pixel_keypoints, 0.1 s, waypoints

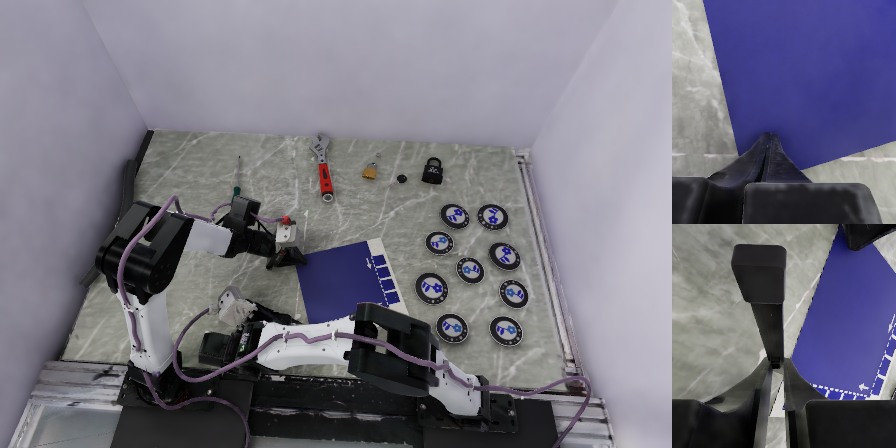R -117 210 895, 0 -30 95, 61 -76 -24, 9. L -82 90 1005, 91 25 33, -4 85 -53, 0. Camera 920, 1 -53 -85

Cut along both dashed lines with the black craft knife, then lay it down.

R441687475444643477449633480 L417545508463567514464558515
